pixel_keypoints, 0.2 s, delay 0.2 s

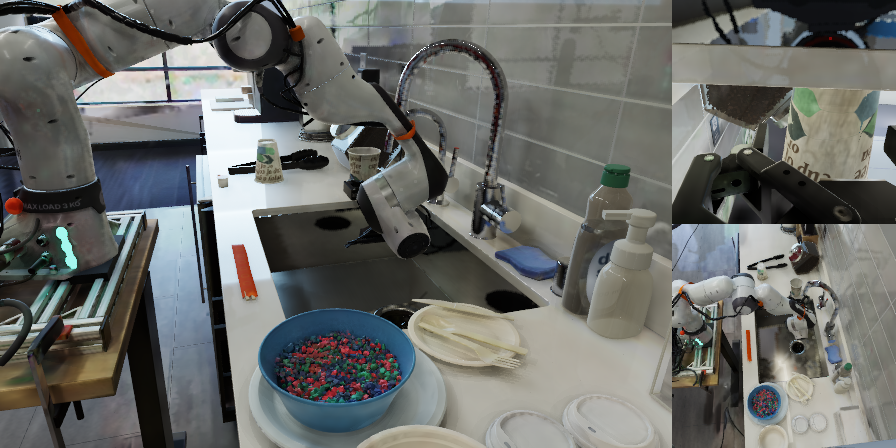R 83 -123 1255, -20 -48 85, -98 7 -19, 88. Camera 403, 0 -93 -37

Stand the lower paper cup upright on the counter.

R549462461553428463515432463
